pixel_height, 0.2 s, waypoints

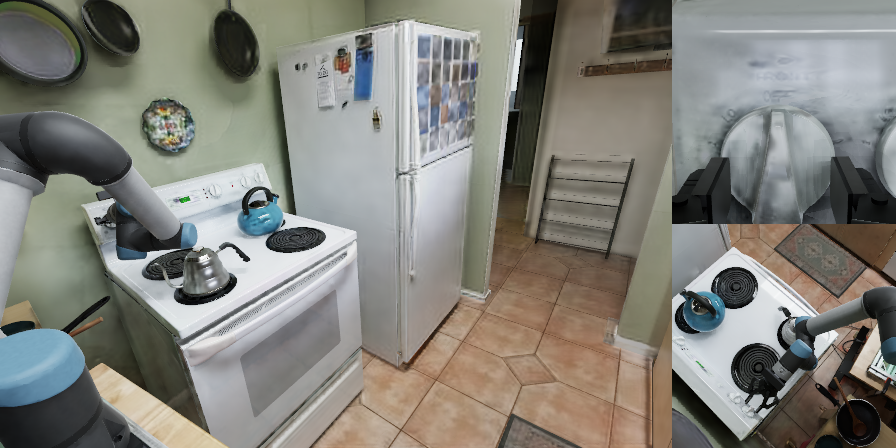R -805 353 1078, -71 34 62, 66 0 75, 40. Camera 550, -3 37 93, 100 7 0

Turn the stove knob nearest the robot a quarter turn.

R113219195498501501482
